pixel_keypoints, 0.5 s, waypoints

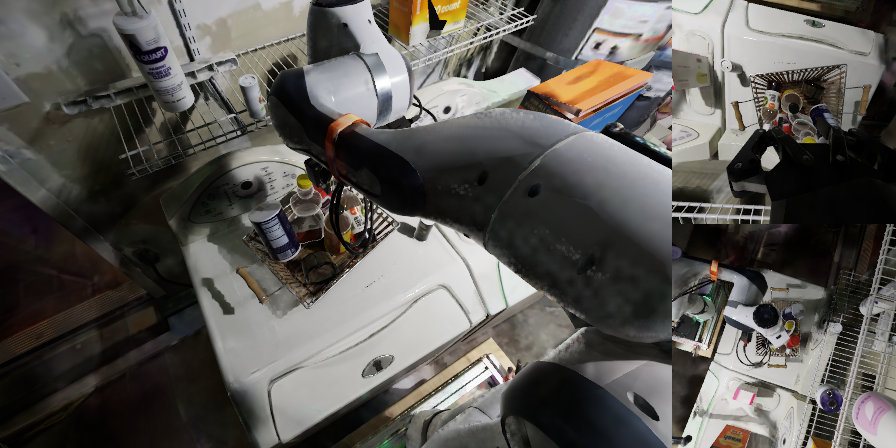R 6 -87 688, 1 56 83, -79 52 -34, 58. Camera 825, 0 -54 -84

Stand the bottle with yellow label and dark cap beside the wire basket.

R503427634516465617488491619
